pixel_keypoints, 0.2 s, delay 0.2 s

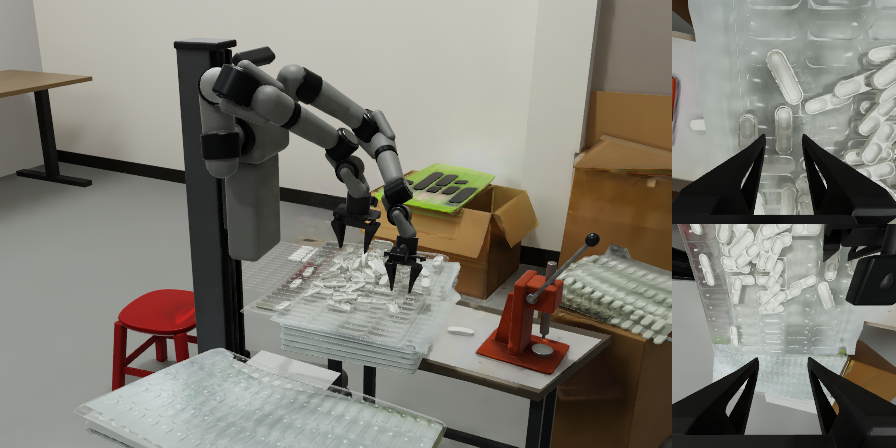R 42 53 1703, -9 93 36, 94 20 -28, 59. L 170 167 1849, -13 99 3, -95 -13 29, 44. Camera 899, 0 -94 -34

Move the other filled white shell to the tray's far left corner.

R522461498500526499534536497 L570529500552594500578600499
